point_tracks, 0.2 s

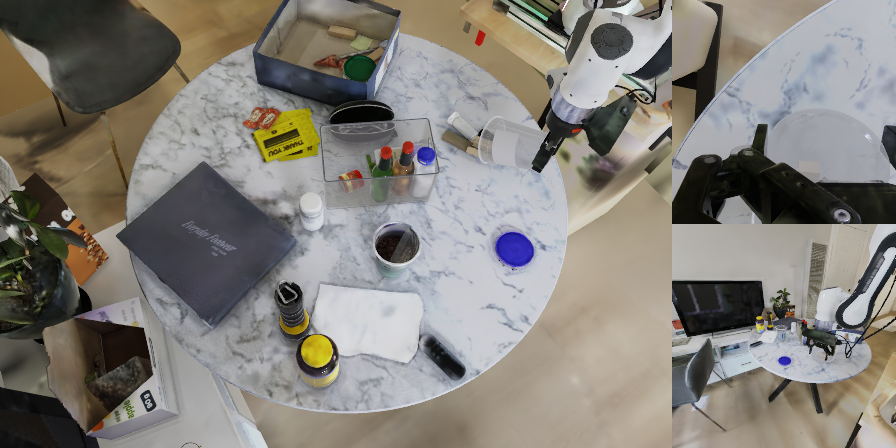R 474 -153 1189, 3 46 89, -60 72 -35, 87. Camera 1094, 0 -45 -89
0: (564.6, 122.9, 1.083)
1: (556.4, 140.9, 1.208)
2: (534.8, 172.6, 1.170)

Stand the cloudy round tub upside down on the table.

0: (565.6, 121.0, 1.070)
1: (559.0, 148.4, 1.183)
2: (545.8, 168.5, 1.159)
